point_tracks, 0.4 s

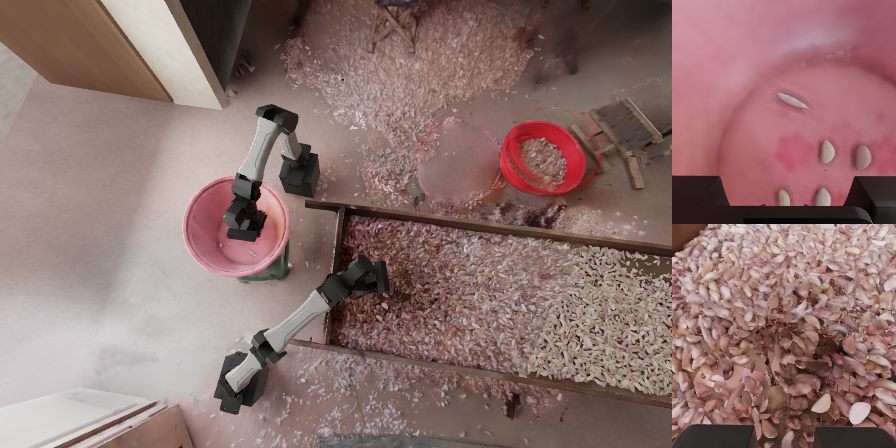R 124 206 1104, 73 14 67, 11 94 -31, 7. L -293 7 1224, -5 64 77, -99 -14 5, 32. Camera 1476, 0 -28 -96
0: (347.8, 284.5, 1.024)
1: (372.0, 280.9, 1.109)
2: (373.2, 288.9, 1.100)
10: (253.4, 204.0, 1.132)
11: (251.4, 224.9, 1.225)
12: (264.8, 226.8, 1.223)

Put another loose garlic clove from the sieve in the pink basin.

0: (348.5, 283.2, 1.006)
1: (375.1, 279.4, 1.085)
2: (375.9, 286.0, 1.079)
